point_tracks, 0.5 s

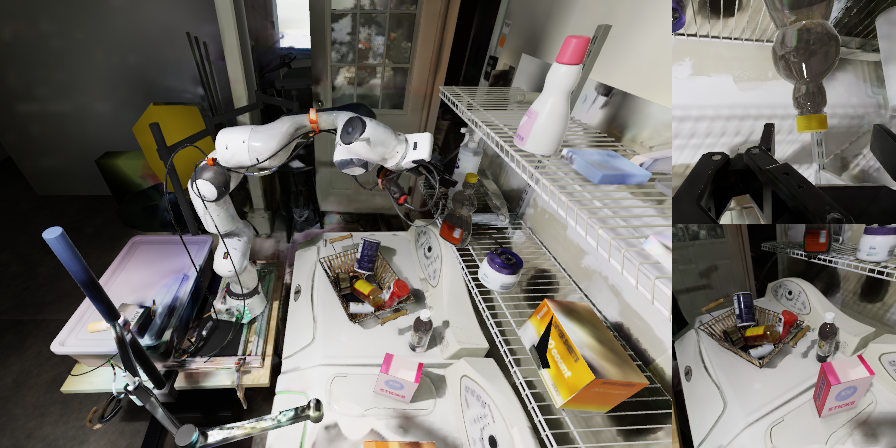R 308 -131 866, 81 21 55, -31 -64 70, 68. Camera 1004, 0 -78 -63
0: (418.4, 162.9, 0.800)
1: (456.3, 185.6, 0.835)
2: (438.6, 168.7, 0.897)

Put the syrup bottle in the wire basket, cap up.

0: (422.0, 158.8, 0.796)
1: (461.7, 178.9, 0.829)
2: (442.0, 164.2, 0.892)
